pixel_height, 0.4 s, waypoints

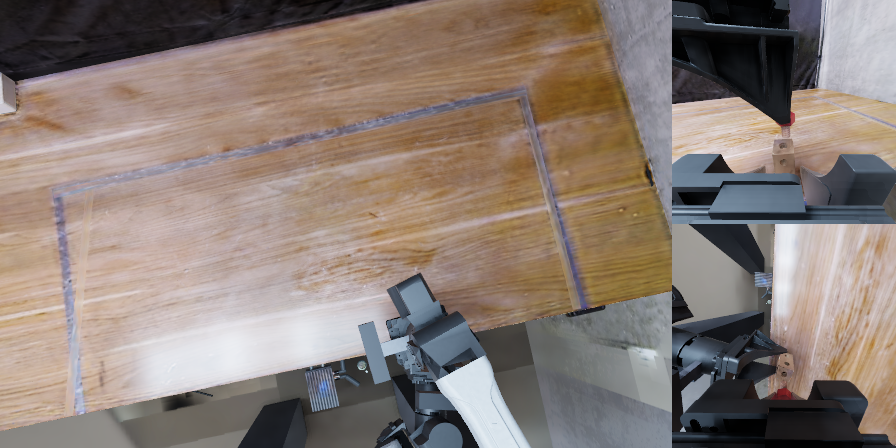R 183 844 -61, 1 100 -4, -28 4 96, 20. L 179 936 -79, 5 5 100, 100 6 -6, 53. Camera 959, 0 99 15, 100 0 0

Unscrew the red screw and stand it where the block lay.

R415307131516506528480 L429349077494518473501
